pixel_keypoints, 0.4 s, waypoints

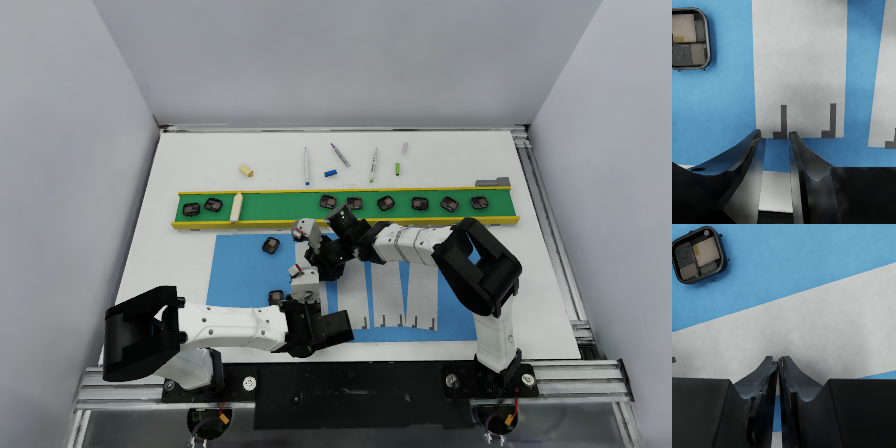R -52 128 1013, -73 38 57, 20 -68 70, 0. L -71 224 940, -6 -15 99, 100 -6 6, 20. Camera 962, -1 -52 -86

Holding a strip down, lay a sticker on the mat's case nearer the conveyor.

R514562510476591506478582506 L470678511477638507463640508
